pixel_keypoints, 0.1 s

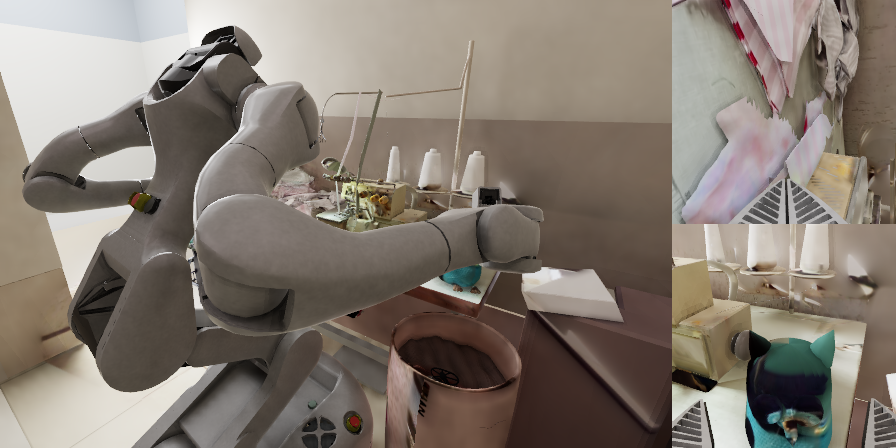R 301 45 754, 21 9 97, 97 7 -22, 119. L -153 -22 1170, 73 27 63, 39 -92 -5, 0. Camera 443, 0 -94 -34

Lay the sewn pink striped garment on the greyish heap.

R640526495597523497664532495 L429476500459487500457495500
